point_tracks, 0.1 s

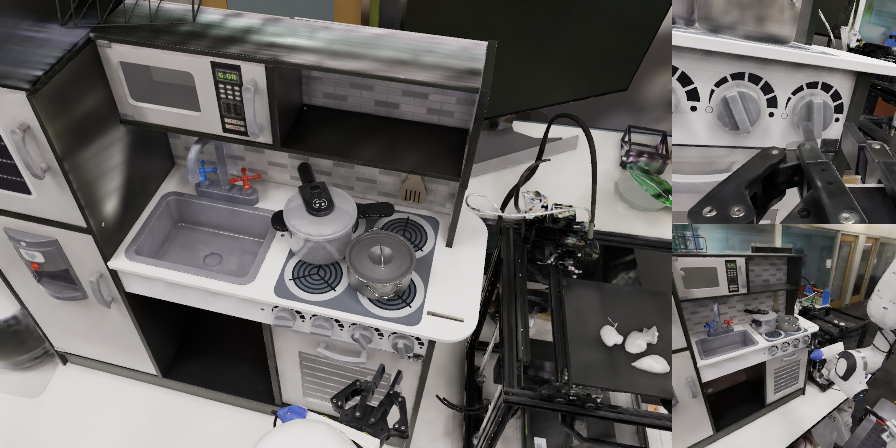R 87 250 944, 45 -66 60, 88 22 -42, 26. Camera 1333, 0 -68 -74
0: (357.7, 440.0, 0.872)
1: (376.3, 371.1, 0.953)
2: (401.9, 380.4, 0.934)

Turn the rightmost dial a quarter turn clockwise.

0: (363.4, 429.4, 0.886)
1: (381.4, 363.0, 0.969)
2: (406.3, 371.2, 0.949)
